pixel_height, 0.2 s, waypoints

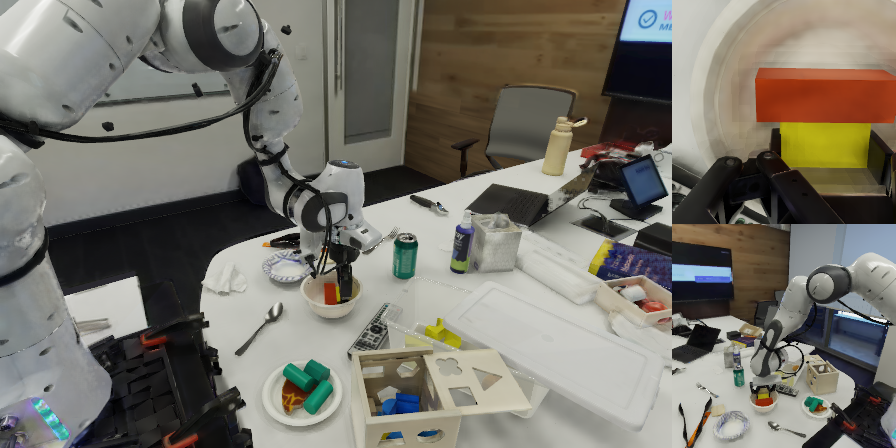R 19 616 820, 0 100 0, -7 0 100, 60. Camera 651, 0 45 89, 100 0 0

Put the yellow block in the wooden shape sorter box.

R343294038500499500459
